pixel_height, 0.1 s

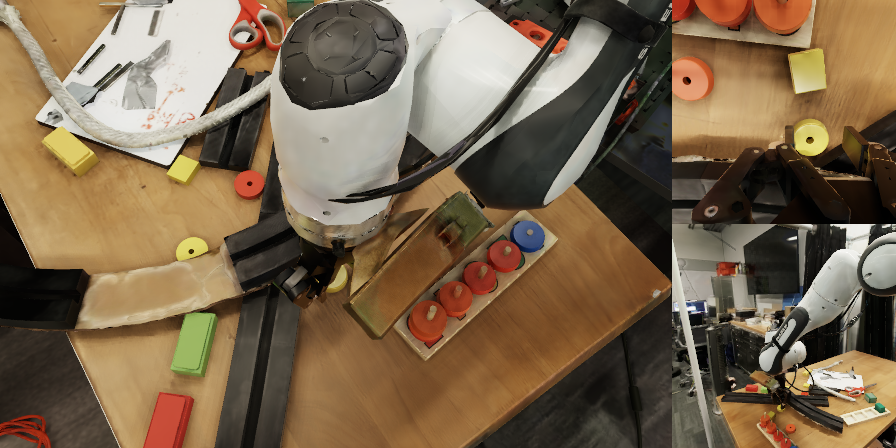R 3 568 223, 0 100 0, -70 0 -71, 45. Camera 596, 1 89 45, 100 -1 0

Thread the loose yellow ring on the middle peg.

R336276021500499500499
